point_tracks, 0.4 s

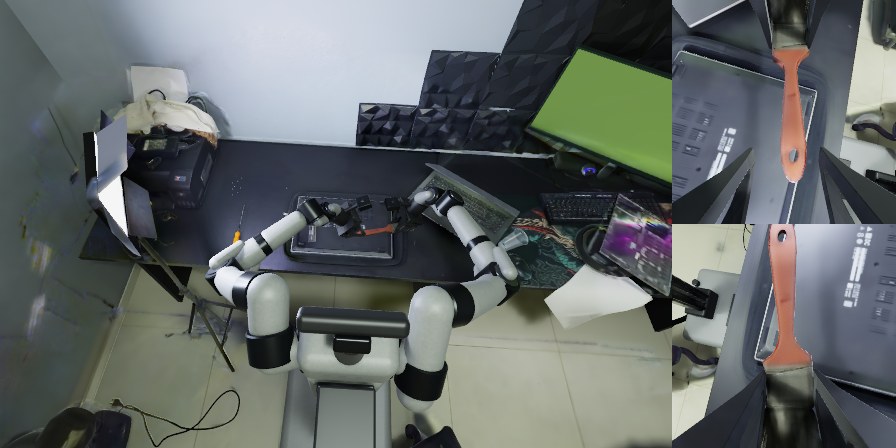R 204 9 1240, -51 61 61, -19 -77 61, 36. L 82 13 1212, 66 35 66, 20 77 -60, 49. Camera 1191, 1 -52 -85
0: (418.7, 204.2, 1.167)
1: (398.2, 233.1, 1.223)
2: (393.4, 220.4, 1.257)
10: (336.8, 214.8, 1.132)
11: (363.0, 236.1, 1.191)
12: (358.1, 220.0, 1.233)

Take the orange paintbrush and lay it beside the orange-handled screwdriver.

0: (418.6, 204.2, 1.167)
1: (396.6, 229.0, 1.234)
2: (394.9, 224.4, 1.246)
10: (339.4, 216.8, 1.138)
11: (365.5, 237.7, 1.197)
12: (360.5, 221.3, 1.239)
